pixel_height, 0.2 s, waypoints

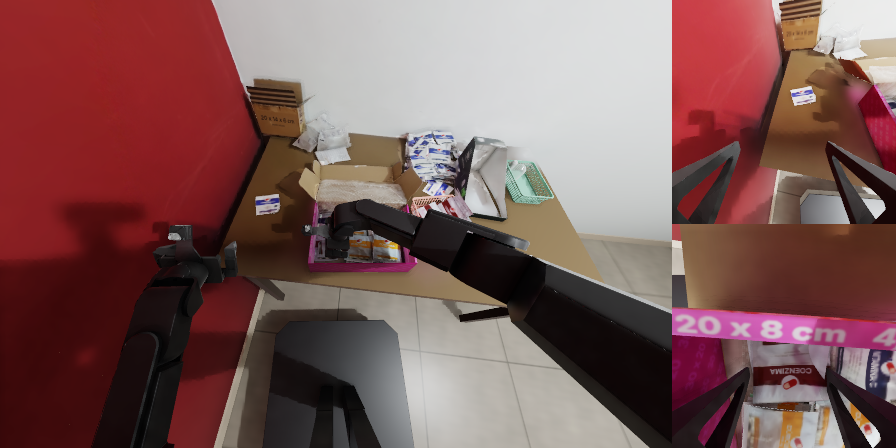R -3 607 270, -20 98 0, -2 0 100, 84. L -290 442 193, -13 52 85, 99 15 6, 99. Base. Camera 637, 1 87 50, 100 -2 0

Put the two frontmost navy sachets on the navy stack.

R331246044497498498499 L211246195500500500500
